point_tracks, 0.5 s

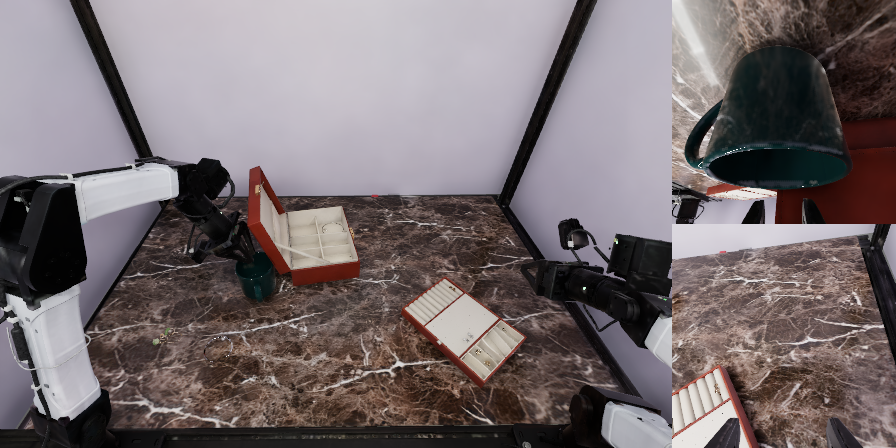R 412 94 664, -17 -13 98, 98 7 18, 53. L -201 71 748, 50 65 57, -2 -65 76, 23. Camera 652, 0 -76 -65
0: (593.8, 289.3, 0.547)
1: (522.4, 269.1, 0.657)
2: (553.7, 270.7, 0.670)
10: (211.0, 220.5, 0.680)
11: (250.3, 248.5, 0.764)
12: (246.8, 262.0, 0.731)

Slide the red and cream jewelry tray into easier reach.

0: (591.0, 299.6, 0.544)
1: (514.8, 296.7, 0.641)
2: (534.2, 291.6, 0.665)
10: (191.9, 231.5, 0.627)
11: (232.7, 262.7, 0.712)
12: (226.1, 278.1, 0.680)
